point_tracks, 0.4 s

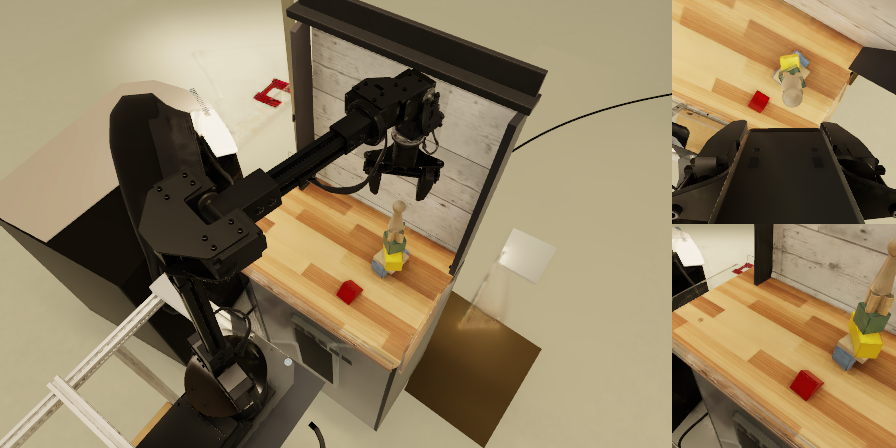R 84 -51 624, -1 58 81, 99 14 -8, 51. Camera 717, -1 -57 -82
0: (411.0, 118.5, 0.527)
1: (372.1, 183.1, 0.627)
2: (424.2, 190.1, 0.621)

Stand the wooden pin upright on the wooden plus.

0: (412.9, 117.3, 0.522)
1: (373.6, 182.3, 0.623)
2: (426.4, 189.2, 0.617)
